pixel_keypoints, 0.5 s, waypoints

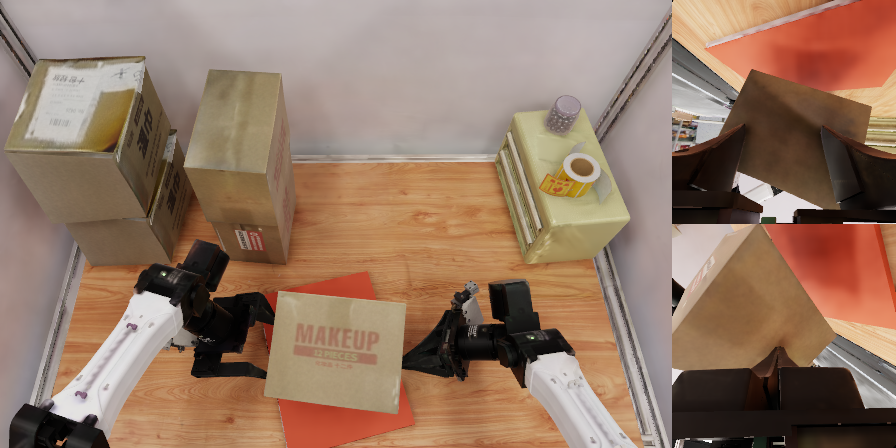R 119 225 868, -85 13 52, 41 78 47, 0. L -116 212 889, 43 55 72, 13 -82 55, 87. Camera 1027, -1 -49 -87

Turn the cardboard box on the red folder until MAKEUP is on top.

R639696520567691516571702517 L404640513454655501446742474
